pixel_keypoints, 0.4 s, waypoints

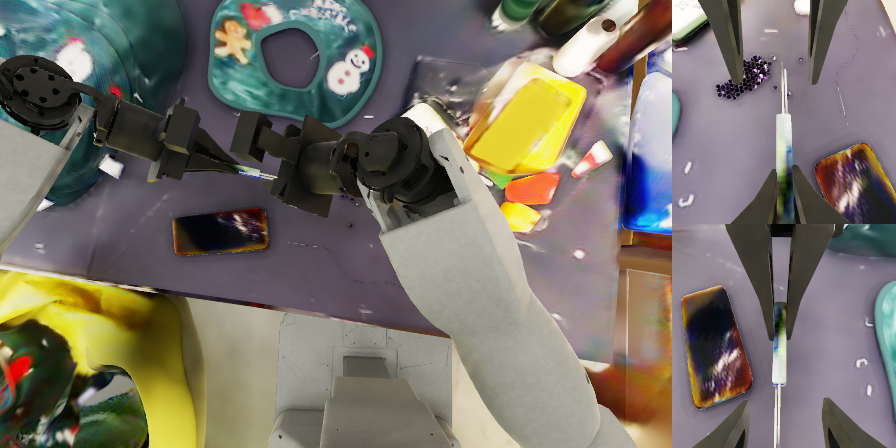R -83 -72 456, -70 -9 71, 23 -97 11, 41. L -149 -81 480, 76 26 60, -23 96 -12, 9. Camera 583, -3 -12 -99

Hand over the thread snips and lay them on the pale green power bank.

R478426534415463526427396529 L302361500393425501397405499
